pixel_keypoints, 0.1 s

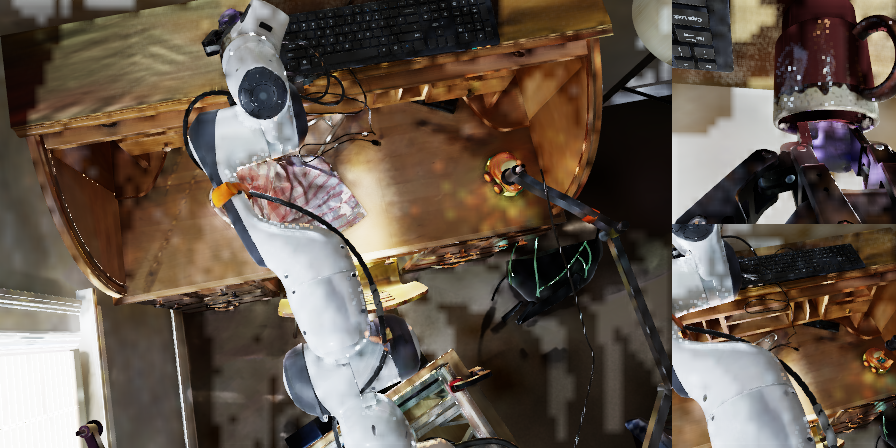R -189 -375 971, -26 -58 77, -94 33 -7, 29. Camera 1385, 0 -22 -98

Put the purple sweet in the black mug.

R408233506405201503395206505
